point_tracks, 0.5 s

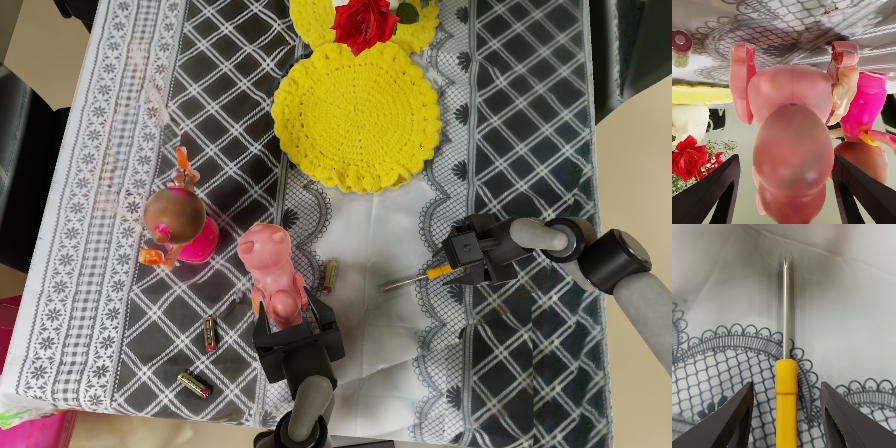R 167 67 809, -65 40 65, -30 -92 26, 42. L -68 106 713, -32 -66 68, -94 31 -14, 58. Base. Camera 804, 5 -28 -96
0: (513.4, 238.4, 0.731)
1: (452.3, 287.3, 0.801)
2: (438.0, 249.2, 0.817)
10: (311.4, 379.4, 0.632)
11: (257.7, 312.2, 0.707)
12: (313.2, 293.0, 0.718)
base: (0.000, 0.000, 0.000)

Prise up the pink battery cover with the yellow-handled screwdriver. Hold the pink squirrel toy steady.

0: (511.7, 239.7, 0.736)
1: (446.3, 275.5, 0.811)
2: (441.6, 263.3, 0.816)
10: (310.9, 378.8, 0.631)
11: (277.8, 304.5, 0.711)
12: (292.0, 299.5, 0.714)
